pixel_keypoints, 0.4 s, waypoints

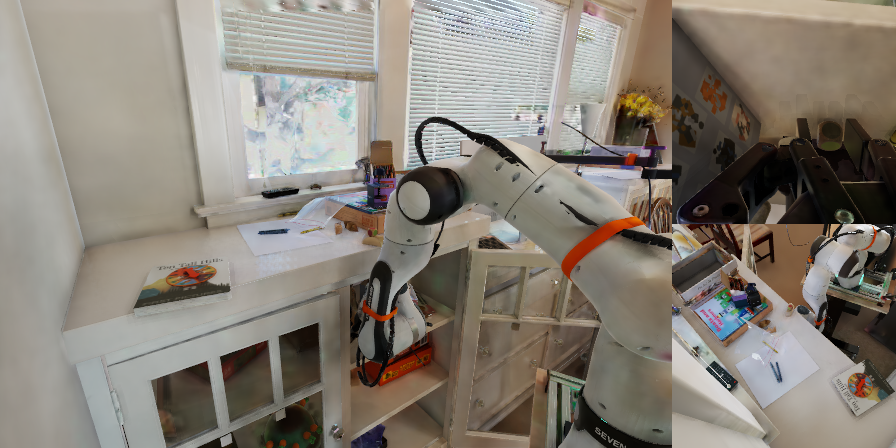R 61 369 1068, -24 65 72, -82 26 -51, 31. Camera 697, -2 -96 -29

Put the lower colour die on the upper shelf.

R564653379559689367547698369
